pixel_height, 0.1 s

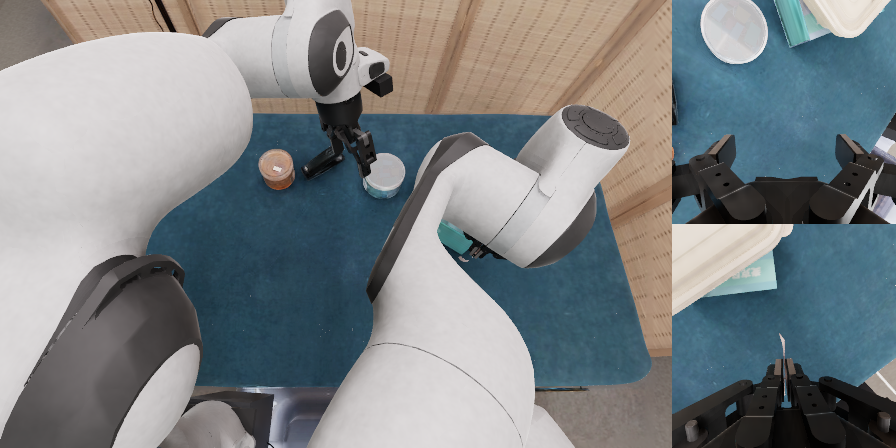R 261 635 207, -1 100 -8, 77 -4 -64, 3. L 30 605 374, 19 94 -28, 53 -34 -78, 85. Camera 844, 0 93 37, 100 0 0

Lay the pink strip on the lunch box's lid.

R480239211500500500497 L351161239500500500501
